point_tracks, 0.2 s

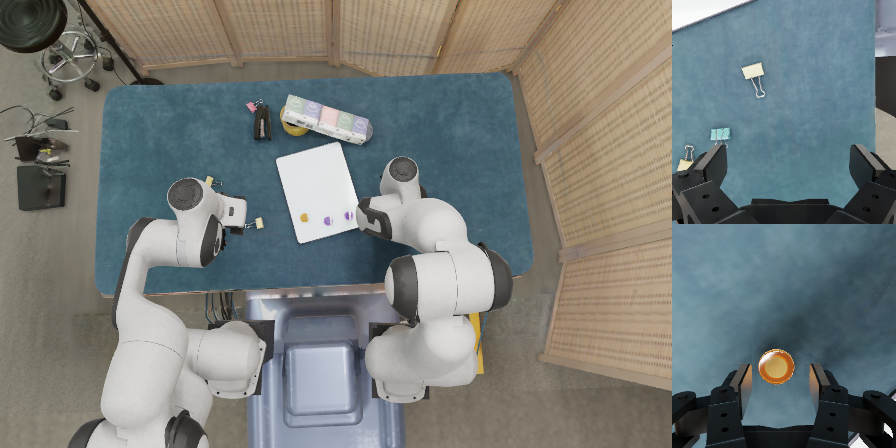R 170 -71 1429, 2 19 98, -61 78 -14, 41. L -295 5 1209, 0 19 98, -5 98 -19, 85. Camera 1427, 0 -19 -98
0: (394.0, 191.5, 1.311)
1: (395.8, 193.9, 1.433)
2: (384.1, 209.0, 1.425)
10: (213.5, 216.3, 1.092)
11: (223.3, 245.1, 1.199)
12: (227.3, 206.6, 1.220)

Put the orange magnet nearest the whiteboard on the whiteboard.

0: (395.4, 191.5, 1.318)
1: (396.1, 194.0, 1.440)
2: (384.7, 209.1, 1.430)
10: (213.5, 216.3, 1.092)
11: (223.3, 245.2, 1.199)
12: (227.3, 206.6, 1.220)
